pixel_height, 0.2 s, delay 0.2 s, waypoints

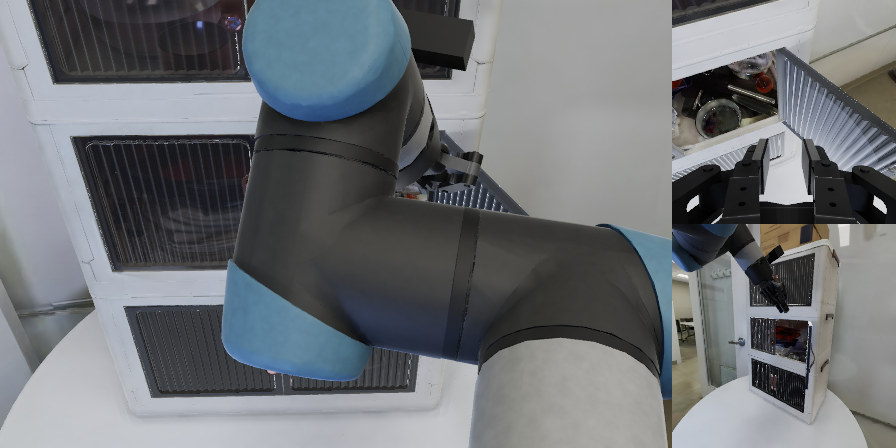R 60 380 479, 23 76 60, 93 0 -36, 24. Camera 947, 0 67 74, 100 1 0

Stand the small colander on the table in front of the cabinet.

R403178541500499501500
